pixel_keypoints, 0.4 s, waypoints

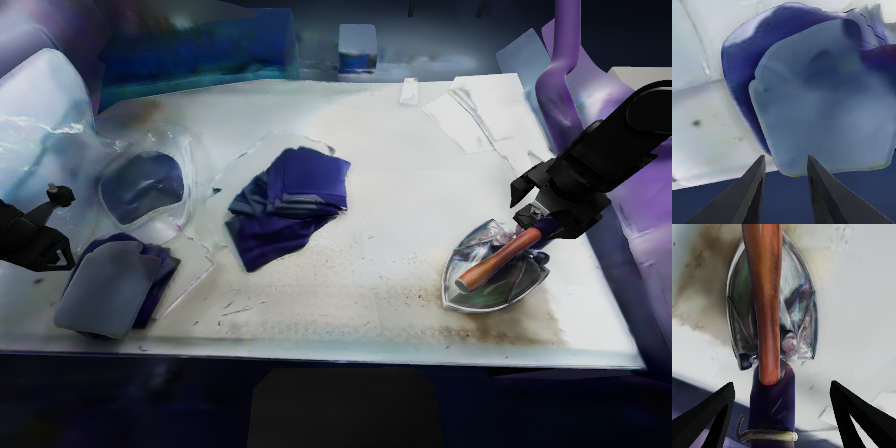R 343 -9 519, 0 49 87, -55 -73 41, 74. L -507 70 549, -2 53 85, 95 26 -14, 32. Base. Camera 636, 0 -50 -87

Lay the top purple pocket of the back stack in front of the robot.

R746427501720524498674463502 L275452570322521549305498566 B500500500
